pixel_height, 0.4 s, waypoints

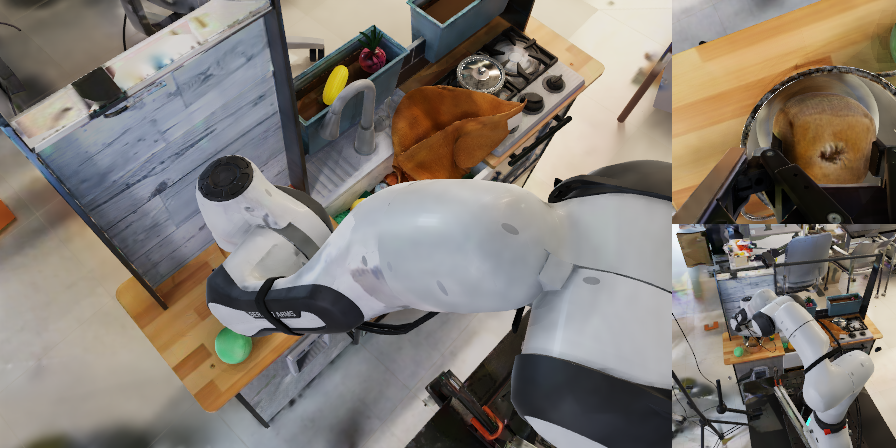R -126 890 335, 2 100 -1, -91 1 -41, 63. Camera 944, 0 89 45, 100 0 0

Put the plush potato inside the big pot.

R261281044501500502460
